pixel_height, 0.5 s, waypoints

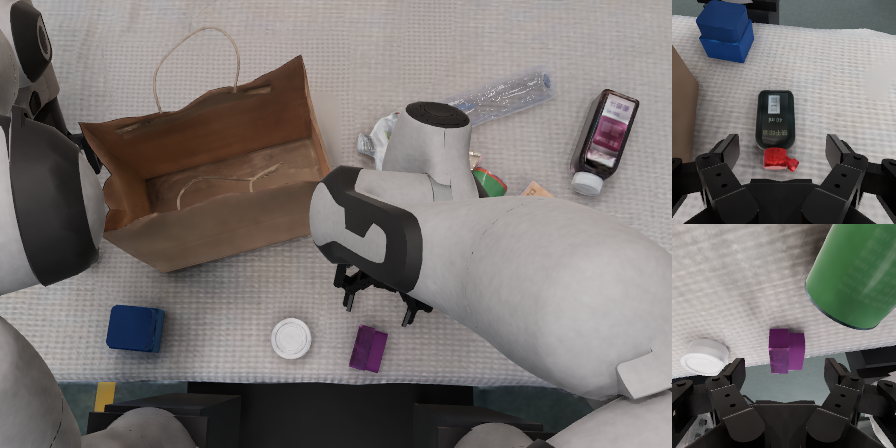R 59 935 74, -15 81 -57, 96 -1 -27, 71. L -399 939 239, 5 74 -67, -99 -3 -10, 76. Camera 1010, 0 98 21, 100 0 0

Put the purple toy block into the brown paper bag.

R377310072500500501500 L064194067500498497499
